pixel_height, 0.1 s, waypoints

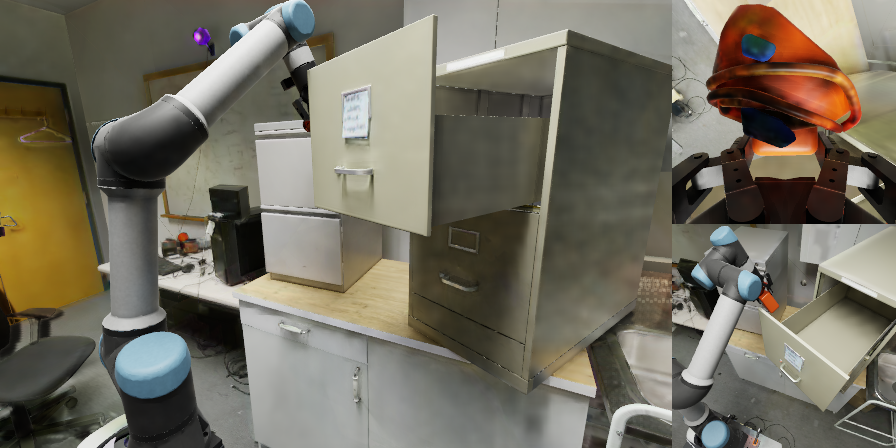R -21 -69 957, 40 91 8, 81 -39 44, 53. Camera 580, -1 23 97, 100 4 0

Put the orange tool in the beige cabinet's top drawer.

R342093718517517495460
